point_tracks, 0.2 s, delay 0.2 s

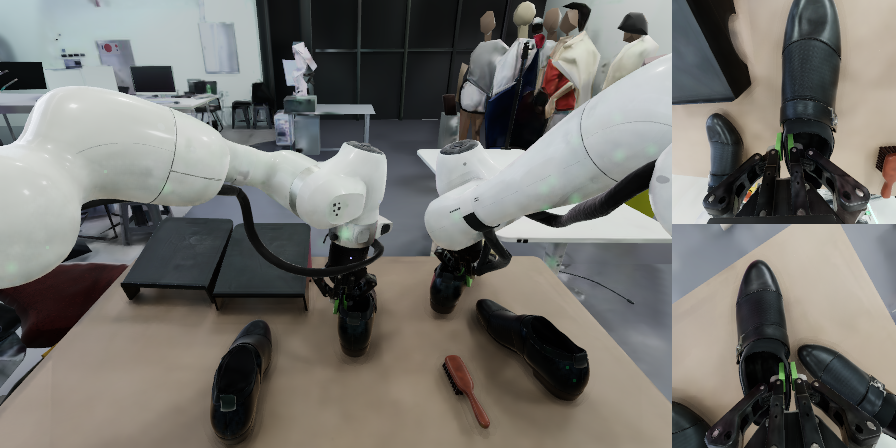R 303 129 865, 23 78 57, 83 15 -54, 6. L 8 175 779, -12 88 45, 99 11 5, 6. Camera 591, -1 -89 -45
0: (463.9, 240.1, 0.796)
1: (460.1, 277.9, 0.872)
2: (471.4, 280.4, 0.858)
10: (347.6, 259.1, 0.724)
11: (346.0, 307.7, 0.779)
12: (333.6, 306.4, 0.778)

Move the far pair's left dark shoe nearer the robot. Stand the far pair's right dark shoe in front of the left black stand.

0: (466.9, 221.8, 0.775)
1: (463.9, 262.3, 0.850)
2: (473.0, 264.1, 0.839)
10: (348.4, 239.7, 0.705)
11: (345.2, 291.0, 0.760)
12: (335.3, 289.9, 0.759)
